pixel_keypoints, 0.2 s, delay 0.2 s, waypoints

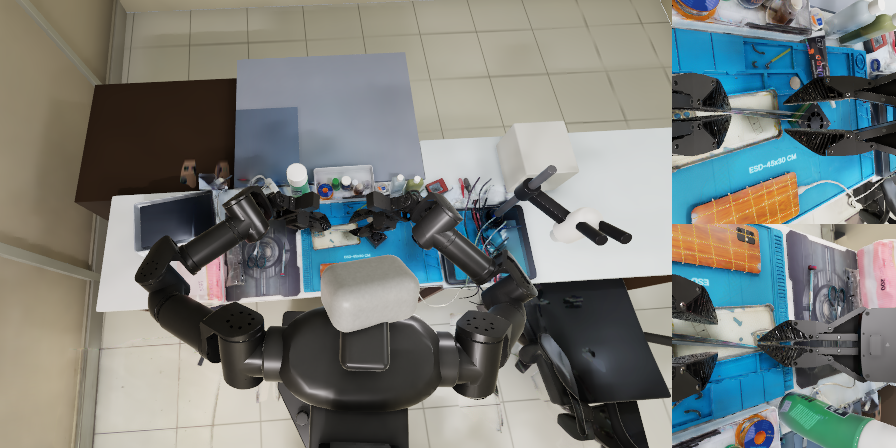R 53 8 1202, -68 23 69, 1 -95 33, 27. L -26 6 1220, 66 26 70, -3 95 -32, 0. Camera 1230, 1 -32 -95

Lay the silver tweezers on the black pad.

R547487494520516494518490496 L463489499489508499489500499
